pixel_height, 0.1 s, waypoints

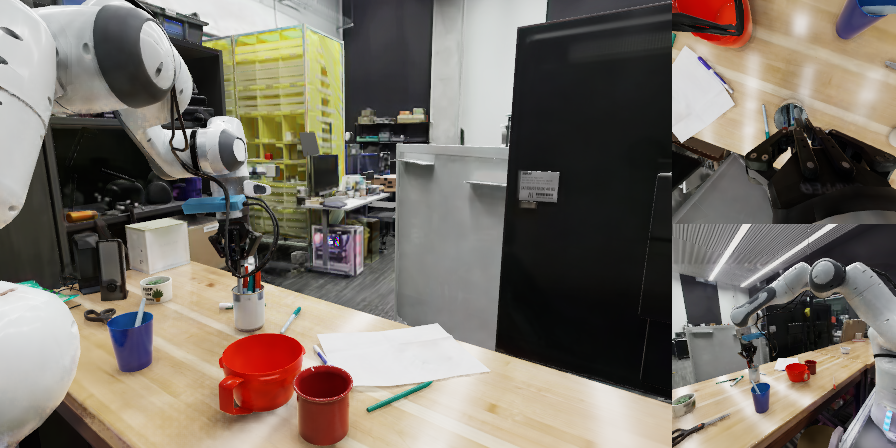R -228 301 910, 7 99 -13, -94 11 33, 10. Camera 442, 0 21 98, 100 1 0

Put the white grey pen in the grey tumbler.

R239271136501502500490
